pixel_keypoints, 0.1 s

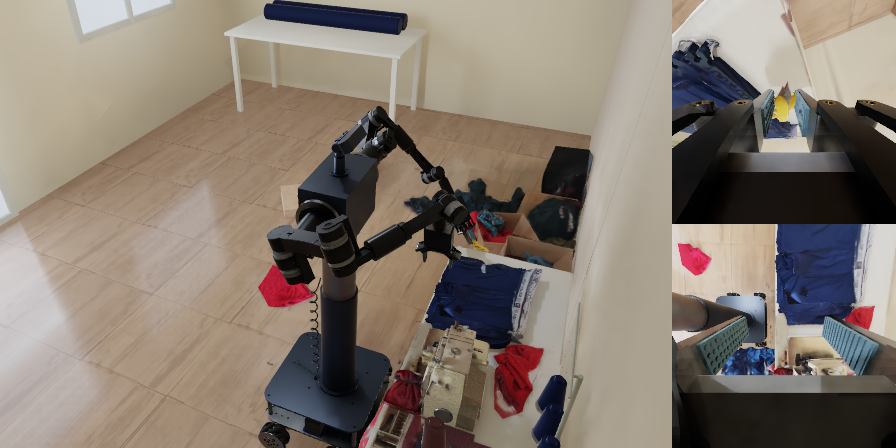R 359 138 1940, 12 62 78, 92 22 -32, 83. L 626 72 2533, 44 90 2, 75 -38 55, 23. Camera 1574, 0 -82 -57

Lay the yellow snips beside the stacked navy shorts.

R602528500586552501617564499 L623490501637523499633526502
